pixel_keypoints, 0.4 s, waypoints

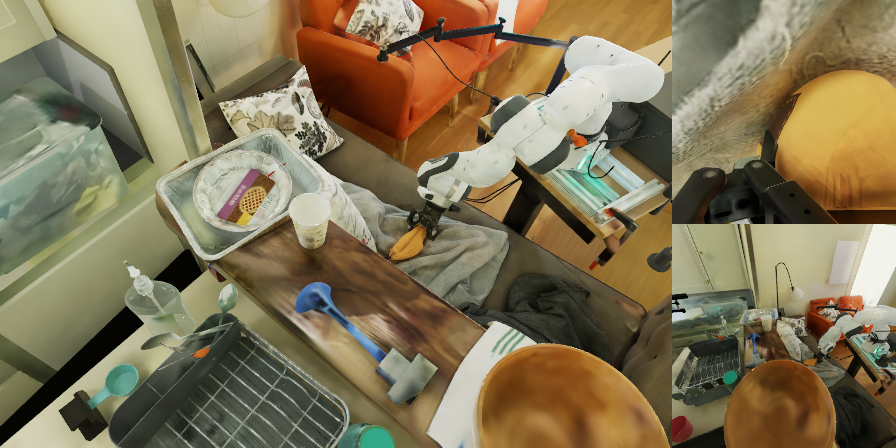R 302 57 1748, -42 81 42, 71 57 -41, 65. Camera 1466, 0 -59 -80

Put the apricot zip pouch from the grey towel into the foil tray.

R605440413581476413591488422
